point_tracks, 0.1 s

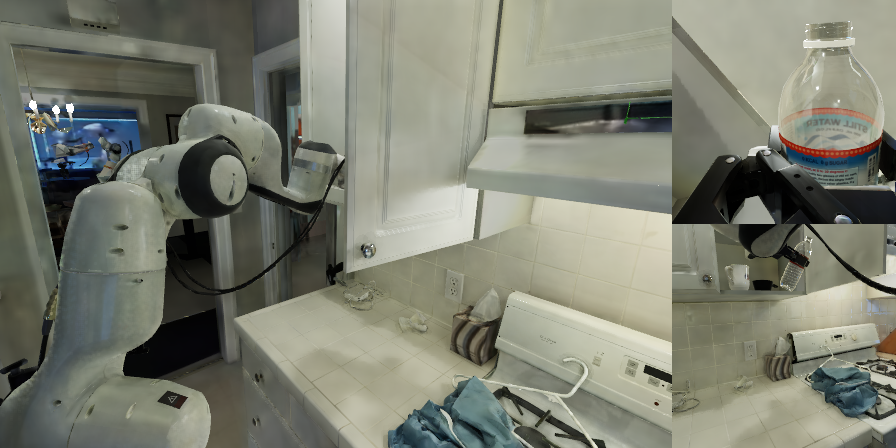R 211 -74 800, 85 28 -44, -49 72 -49, 61. Camera 698, 0 -97 -26
0: (378.8, 181.4, 0.853)
1: (430.8, 181.4, 0.820)
2: (418.4, 204.5, 0.780)

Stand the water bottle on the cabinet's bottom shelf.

0: (390.5, 172.4, 0.853)
1: (440.5, 175.0, 0.827)
2: (437.6, 184.2, 0.799)
